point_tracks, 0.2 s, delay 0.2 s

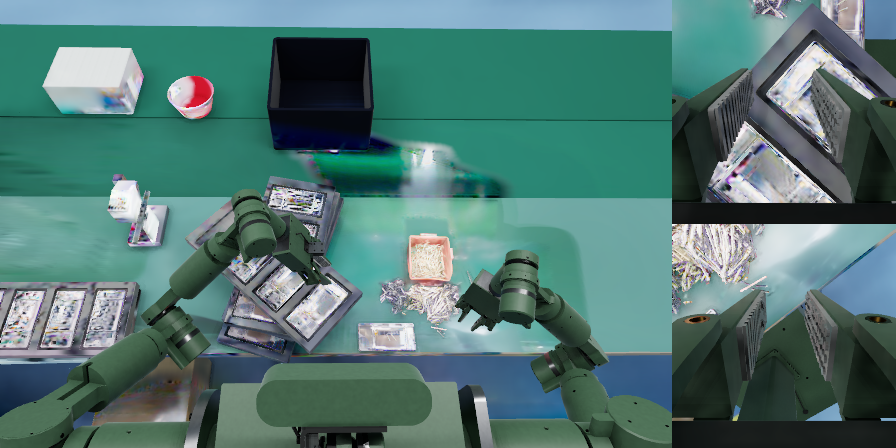R 320 234 1099, -2 49 87, 78 55 -29, 26. L -27 116 1100, 39 45 80, 2 87 -50, 40. Camera 1219, 2 -49 -87
0: (483.9, 304.4, 0.994)
1: (460.7, 315.3, 1.106)
2: (477.4, 327.0, 1.092)
10: (302.5, 252.2, 1.004)
11: (325.0, 283.7, 1.085)
12: (324.9, 261.0, 1.115)

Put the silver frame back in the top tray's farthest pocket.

0: (483.8, 304.0, 0.995)
1: (460.2, 314.8, 1.106)
2: (477.5, 327.0, 1.092)
10: (330.4, 271.5, 0.996)
11: (350.6, 302.0, 1.077)
12: (349.7, 279.0, 1.107)
